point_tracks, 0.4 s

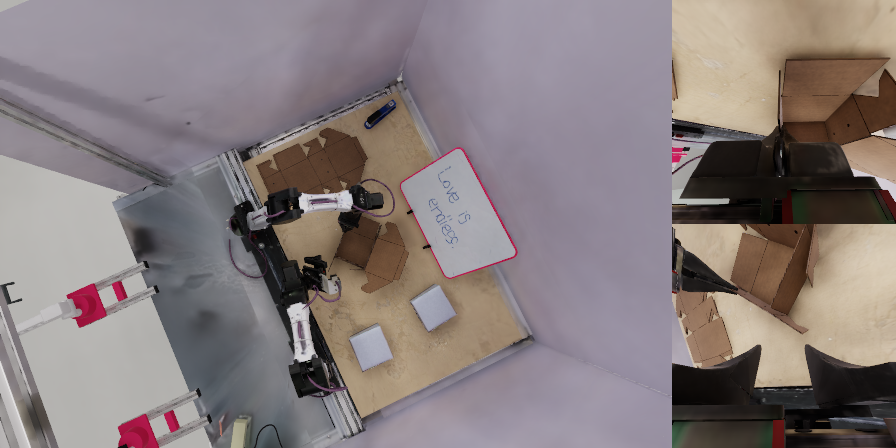R -54 158 1392, 62 -32 71, 12 94 31, 69. L 37 17 1430, -8 32 94, 93 36 -5, 2. Camera 1490, 0 -9 -100
0: (298.9, 280.2, 1.306)
1: (319.7, 255.5, 1.378)
2: (322.9, 277.2, 1.406)
10: (349.1, 217.9, 1.316)
11: (348.3, 229.4, 1.429)
12: (342.9, 227.4, 1.430)

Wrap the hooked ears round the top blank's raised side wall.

0: (297.9, 275.0, 1.304)
1: (319.7, 249.2, 1.364)
2: (321.8, 269.8, 1.404)
10: (349.1, 217.9, 1.316)
11: (348.0, 229.4, 1.429)
12: (343.2, 227.4, 1.430)
